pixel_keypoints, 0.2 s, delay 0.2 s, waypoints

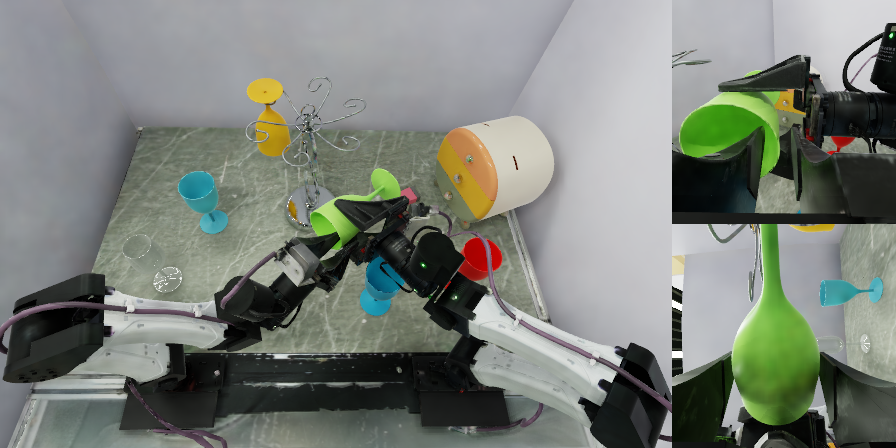R 12 -11 668, -62 -68 39, -8 55 83, 80. L 19 27 637, 69 -72 5, 69 63 -36, 26. Camera 854, 4 -52 -86

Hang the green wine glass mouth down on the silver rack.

R550561500508477525505503475 L464596503521537500500509503
